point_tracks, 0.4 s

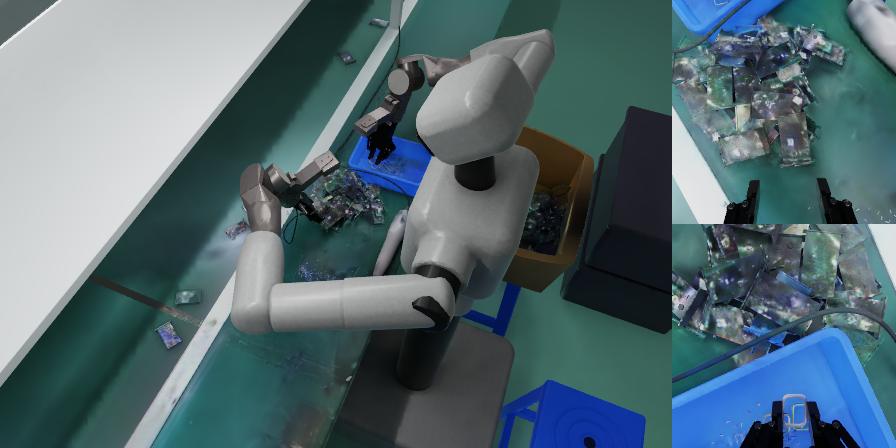R 114 -193 1575, -26 73 63, -70 -59 40, 21. L -56 -37 1412, 38 21 90, 54 74 -40, 50. Camera 1236, 0 -58 -81
0: (388.2, 123.4, 1.500)
1: (380.0, 162.0, 1.567)
2: (369.9, 154.5, 1.583)
10: (294.1, 198.6, 1.304)
11: (321.9, 219.8, 1.398)
12: (307.8, 200.4, 1.426)

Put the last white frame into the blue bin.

0: (390.0, 133.2, 1.529)
1: (384.6, 172.1, 1.593)
2: (371.3, 162.4, 1.615)
10: (294.0, 198.6, 1.304)
11: (321.9, 219.7, 1.398)
12: (307.9, 200.5, 1.426)
